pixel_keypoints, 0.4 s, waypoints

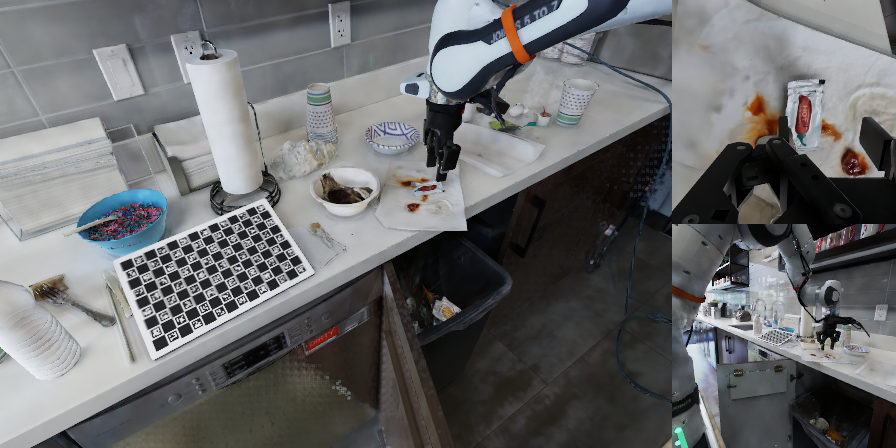R 224 -120 831, 6 75 66, 16 65 -75, 57. Camera 525, -5 -76 -65

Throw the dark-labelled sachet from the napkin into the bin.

R602346512588406513603435507
